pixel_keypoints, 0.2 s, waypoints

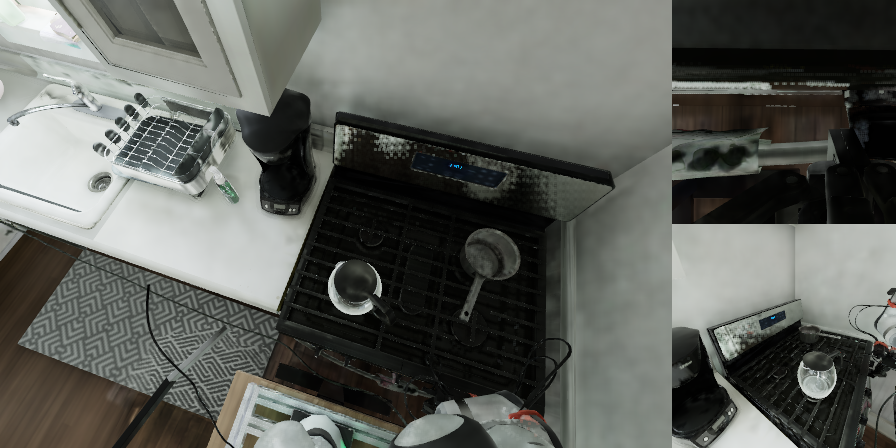R 302 509 823, 10 7 99, 96 26 -12, 2. Camera 902, -1 -40 -92

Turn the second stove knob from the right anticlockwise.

R617798501602759500606760502
